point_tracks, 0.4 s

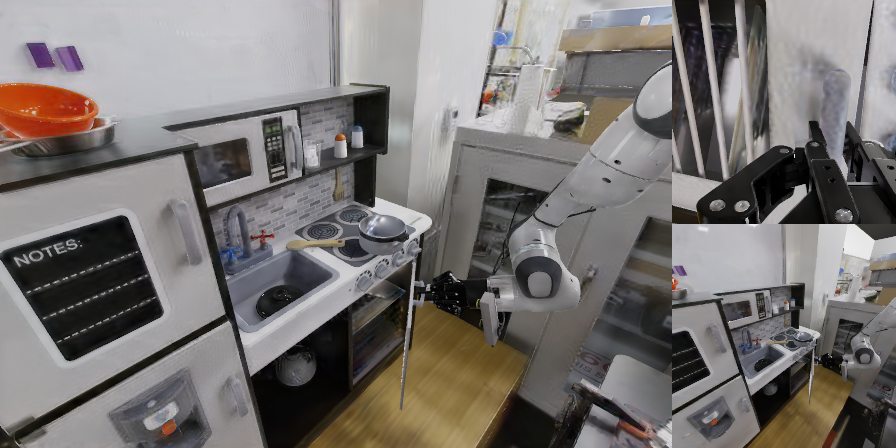R 235 190 883, -90 10 43, -29 -86 -41, 19. Camera 732, -4 -87 -48
0: (470.1, 293.5, 0.831)
1: (423.9, 299.4, 0.891)
2: (421.2, 288.2, 0.875)

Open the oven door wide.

0: (496.5, 285.3, 0.860)
1: (449.3, 291.0, 0.905)
2: (448.5, 286.0, 0.894)
